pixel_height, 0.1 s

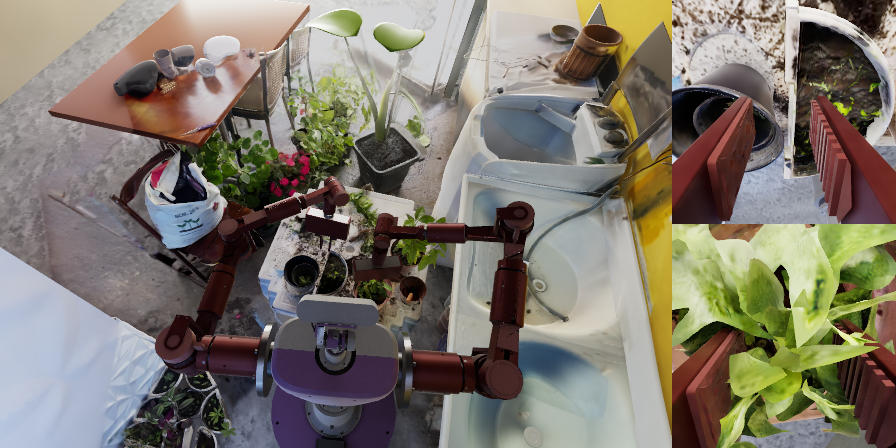R 148 1221 543, 1 100 0, 99 -1 12, 40. L -33 1204 688, -8 96 -26, 96 1 -27, 26. Camera 1383, 1 84 55, 100 -1 0

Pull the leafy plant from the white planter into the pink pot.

R374283161500501500495 L326246181500501500499
